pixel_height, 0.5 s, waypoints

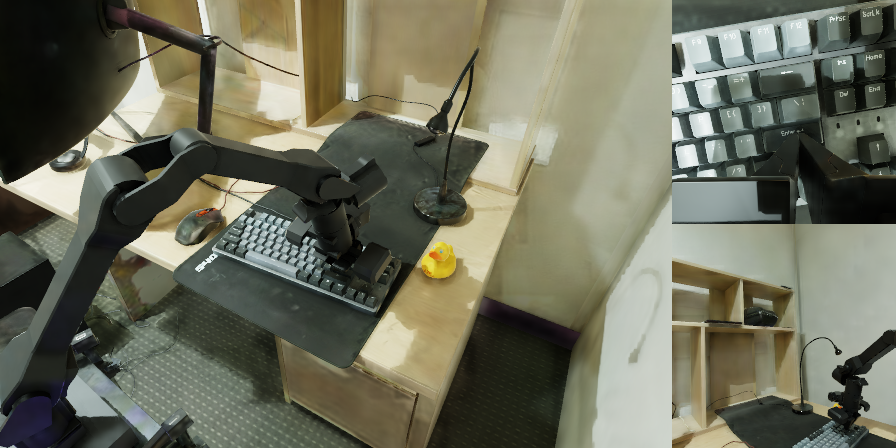R 12 577 562, 17 96 21, 81 -1 -58, 0. Camera 622, 0 64 77, 100 0 0

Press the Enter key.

R343255078500500500500
